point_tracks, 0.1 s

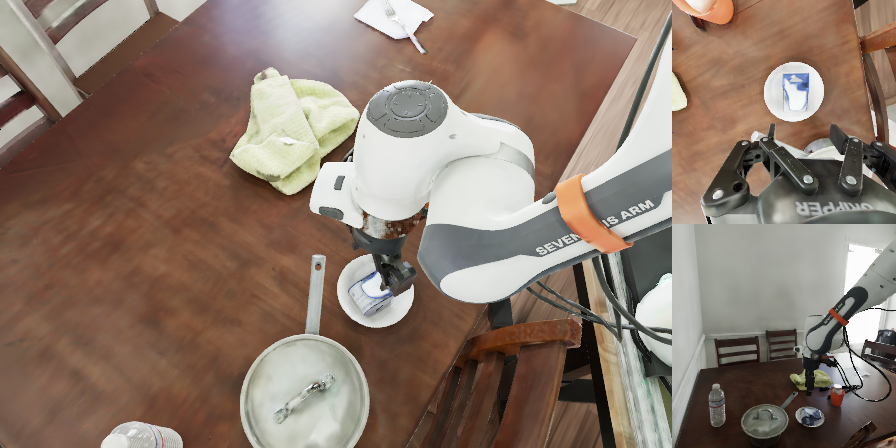R 56 63 707, -1 48 88, 51 76 -40, 76. Camera 825, 0 -46 -89
0: (380.4, 228.5, 0.601)
1: (356.1, 240.9, 0.726)
2: (390.3, 291.0, 0.688)

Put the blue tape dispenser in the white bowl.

0: (383.5, 228.4, 0.602)
1: (360.3, 239.3, 0.728)
2: (394.3, 289.6, 0.690)
